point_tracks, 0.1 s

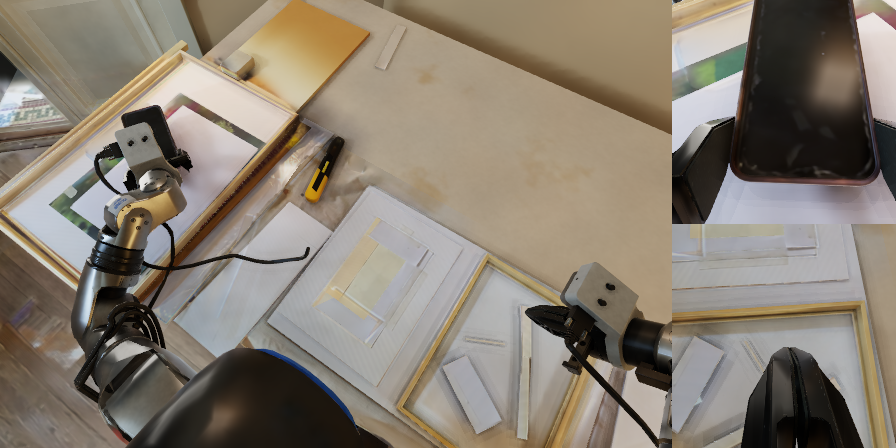R 254 115 466, -51 -6 86, 64 -69 33, 0. L -317 -111 652, -41 -46 79, 89 -38 23, 74. Camera 606, 0 -42 -91
0: (653.4, 346.6, 0.363)
1: (531.5, 320.3, 0.463)
2: (538.7, 308.1, 0.470)
10: (159.9, 187.2, 0.557)
11: (184.1, 152.7, 0.663)
12: (131.2, 170.7, 0.641)

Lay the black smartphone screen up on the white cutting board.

0: (653.6, 346.9, 0.363)
1: (531.6, 320.3, 0.463)
2: (538.8, 308.1, 0.469)
10: (147.3, 211.6, 0.529)
11: (184.2, 170.4, 0.626)
12: (152.4, 173.6, 0.623)
